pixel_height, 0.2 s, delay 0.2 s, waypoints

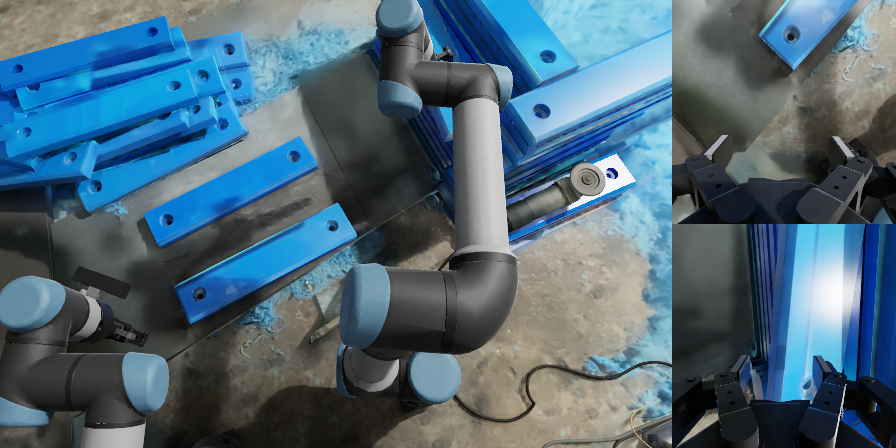R 207 863 632, 36 92 18, 85 -40 34, 56. L -420 903 96, 0 100 -2, 95 -1 -32, 85. Camera 1209, 0 94 33, 100 0 0

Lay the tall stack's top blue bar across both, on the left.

R411077332514493464501 L121331306
